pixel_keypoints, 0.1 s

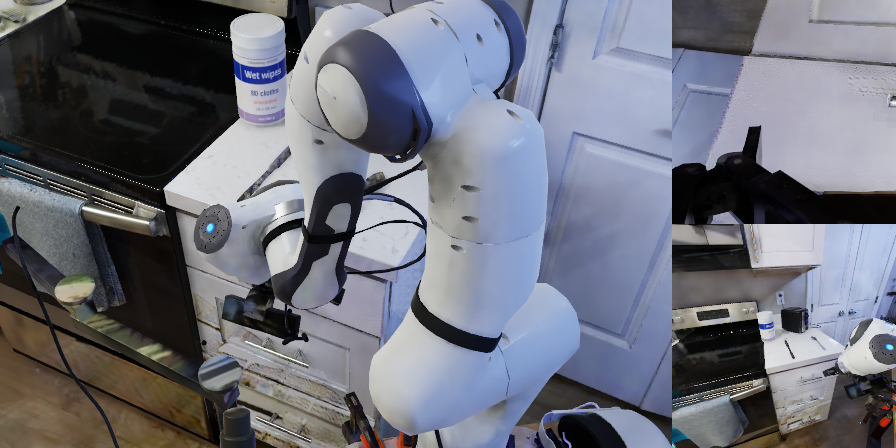R -34 124 1239, 39 34 85, -86 -19 47, 88. Camera 840, 1 -75 -66

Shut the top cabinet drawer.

done
